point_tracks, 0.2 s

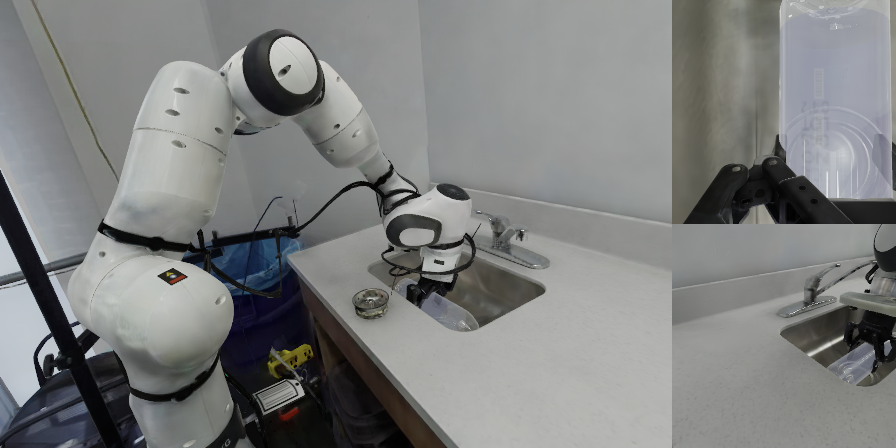R 238 214 853, 1 82 57, 90 -25 36, 65. Camera 430, -17 -93 -32
0: (435.1, 272.2, 0.785)
1: (414.1, 311.9, 0.838)
2: (440.2, 300.7, 0.868)

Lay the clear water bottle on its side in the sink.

0: (438.3, 275.0, 0.796)
1: (423.6, 309.9, 0.861)
2: (437.2, 303.7, 0.877)
